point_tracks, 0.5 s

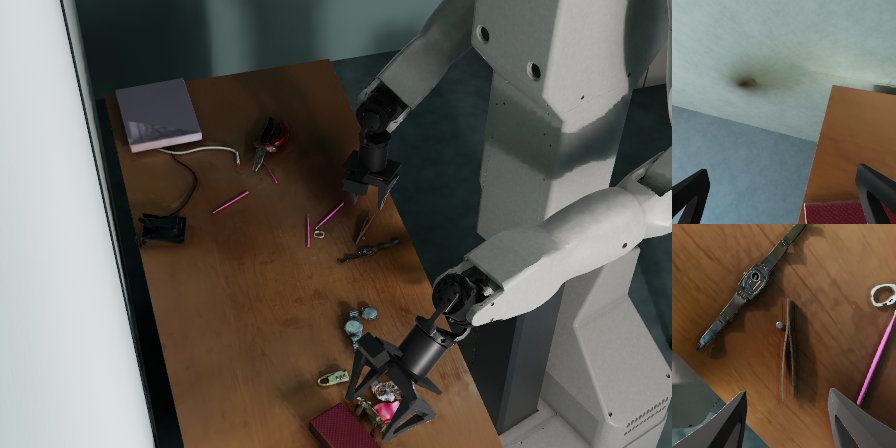R 65 -46 2139, -7 81 58, -92 -27 27, 51. L 50 273 1519, -61 79 11, -54 -51 67, 89. Base. Camera 1544, 0 -71 -70
0: (373.3, 150.7, 2.069)
1: (384.4, 206.0, 2.129)
2: (351.9, 196.7, 2.148)
10: (422.3, 348.9, 1.507)
11: (350.3, 390.4, 1.556)
12: (392.7, 437.8, 1.483)
base: (0.000, 0.000, 0.000)

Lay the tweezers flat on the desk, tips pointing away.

0: (374.4, 167.5, 2.096)
1: (385.7, 222.1, 2.154)
2: (353.4, 212.9, 2.174)
10: (422.4, 349.0, 1.506)
11: (350.3, 390.5, 1.556)
12: (392.8, 438.0, 1.482)
base: (0.000, 0.000, -0.001)
